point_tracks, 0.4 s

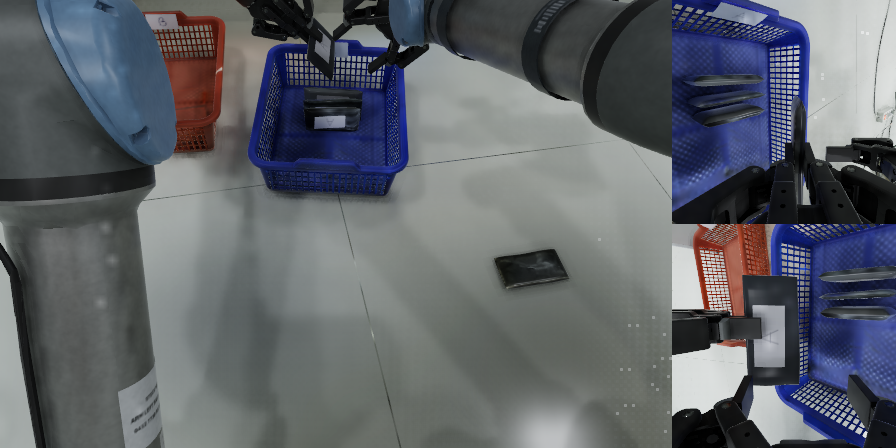R 27 -278 816, -72 39 58, 70 45 56, 79. L -38 -313 843, 70 45 56, 72 -39 -58, 10. Camera 703, 2 -60 -80
0: (412.4, 5.5, 0.747)
1: (331.6, 32.9, 0.789)
2: (372.8, 71.8, 0.844)
10: (256.9, -14.1, 0.776)
11: (319.3, 31.6, 0.834)
12: (307.1, 42.4, 0.851)

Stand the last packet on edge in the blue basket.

0: (413.7, 5.4, 0.744)
1: (333.0, 33.2, 0.787)
2: (374.4, 72.2, 0.841)
10: (256.5, -15.1, 0.774)
11: (317.1, 32.6, 0.835)
12: (308.8, 39.9, 0.846)
